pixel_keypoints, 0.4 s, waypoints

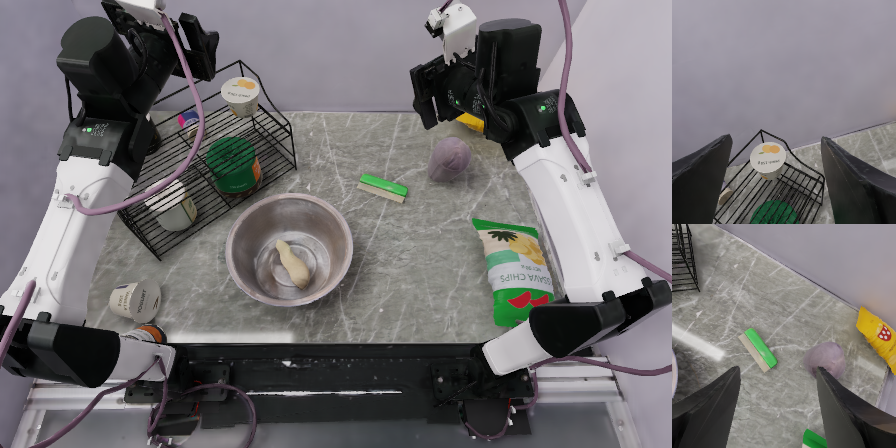R 167 -226 669, -34 -52 78, 86 -50 5, 65. L -225 -301 595, 26 -89 38, 96 26 -5, 74. Camera 861, 2 -51 -86

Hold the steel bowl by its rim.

R616421405546426427580359420 L345358391415304461362301489
